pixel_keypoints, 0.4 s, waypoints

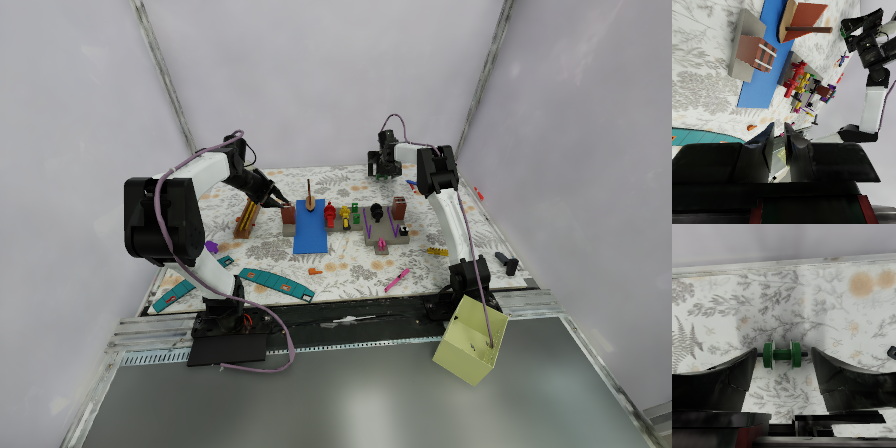R 198 -210 1223, -2 3 100, 100 -2 2, 85. L -163 -67 845, 46 22 86, 62 -77 -14, 17. Camera 707, 0 -73 -69

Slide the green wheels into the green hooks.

R551419500535428500556427500 L418447500451457499441476501
